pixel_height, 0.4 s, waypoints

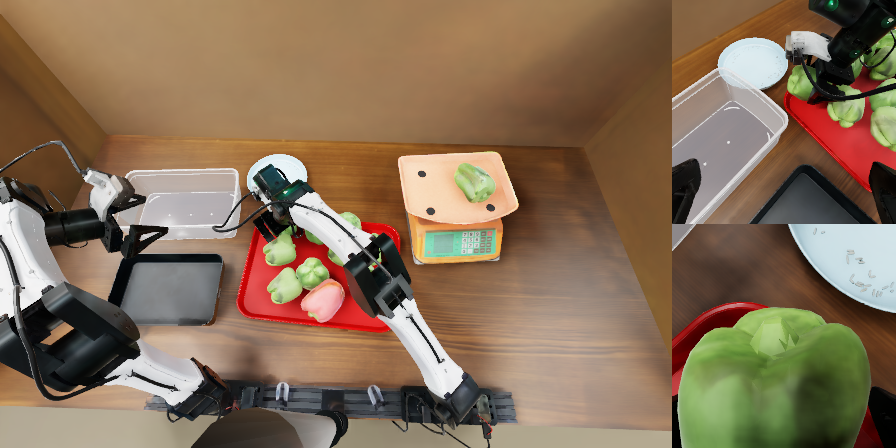R -154 794 444, -27 91 30, 75 0 66, 93. L -377 573 333, 61 59 53, 67 -3 -75, 96. Camera 845, 0 88 48, 100 0 0

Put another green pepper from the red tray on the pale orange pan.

R280220052501500501483 L150215272501501501500
